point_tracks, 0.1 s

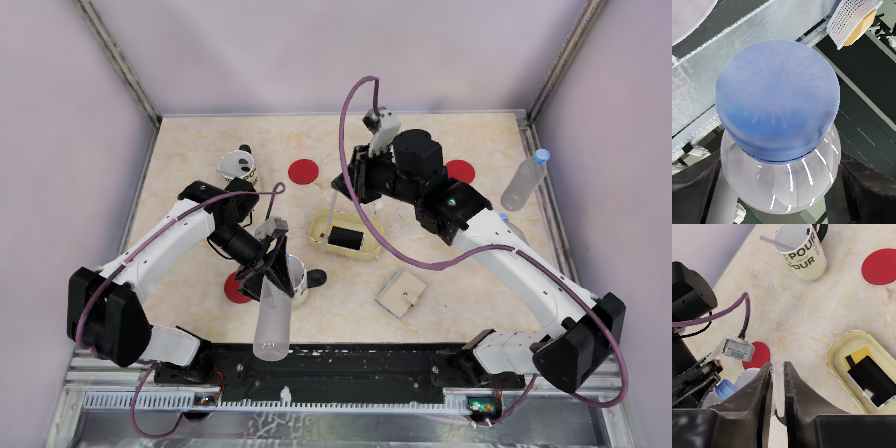R 5 -82 775, -73 -33 60, 68 -30 67, 9. L -108 138 791, 70 65 30, 68 -48 -55, 53. Camera 966, -4 -48 -88
0: (390.2, 199.4, 0.704)
1: (333.7, 182.5, 0.766)
2: (343.9, 179.0, 0.785)
10: (232.1, 256.7, 0.755)
11: (292.2, 287.8, 0.771)
12: (269.1, 302.4, 0.811)

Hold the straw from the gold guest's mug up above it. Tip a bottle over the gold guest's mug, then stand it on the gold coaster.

0: (390.2, 199.4, 0.704)
1: (335.2, 182.0, 0.768)
2: (342.4, 179.5, 0.782)
10: (231.6, 257.1, 0.754)
11: (289.5, 289.7, 0.774)
12: (270.2, 301.9, 0.807)
